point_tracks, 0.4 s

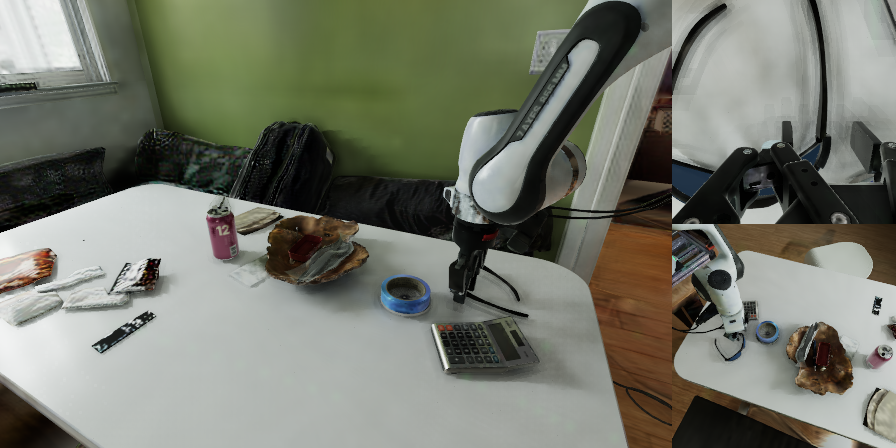R 256 135 690, 3 90 44, -64 35 -69, 50. Camera 453, -2 -90 -44
0: (473.3, 238.8, 0.638)
1: (470.9, 283.6, 0.714)
2: (457.5, 300.6, 0.667)

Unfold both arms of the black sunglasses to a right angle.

0: (481.5, 209.0, 0.652)
1: (476.4, 255.5, 0.731)
2: (467.6, 271.4, 0.679)
